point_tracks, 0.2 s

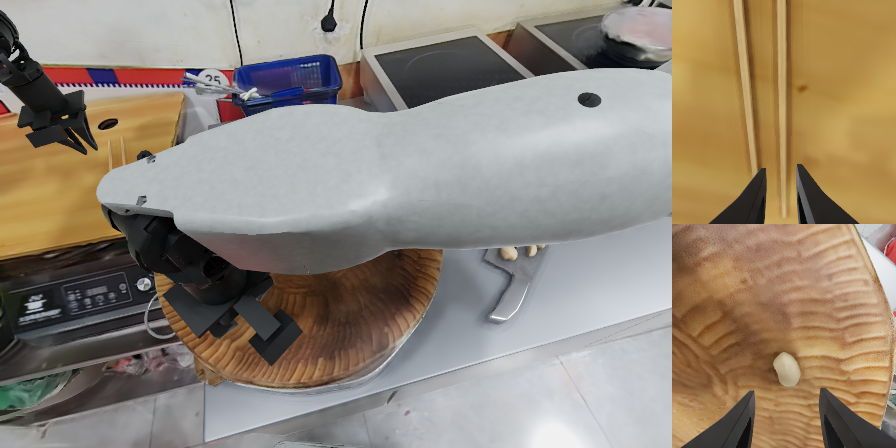R -122 109 404, 3 55 83, -67 64 -39, 39. L -501 -156 615, 6 58 81, -90 38 -21, 18. Camera 555, -6 -58 -81
0: (209.1, 267.6, 0.303)
1: (260.7, 290.7, 0.415)
2: (225.8, 323.7, 0.392)
10: (36.7, 90.7, 0.518)
11: (77.6, 149.5, 0.611)
12: (97.6, 143.4, 0.619)

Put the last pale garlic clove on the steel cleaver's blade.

0: (208.9, 267.7, 0.304)
1: (260.5, 290.3, 0.416)
2: (225.2, 323.6, 0.393)
10: (36.5, 90.7, 0.517)
11: (77.2, 149.6, 0.611)
12: (97.6, 143.4, 0.619)
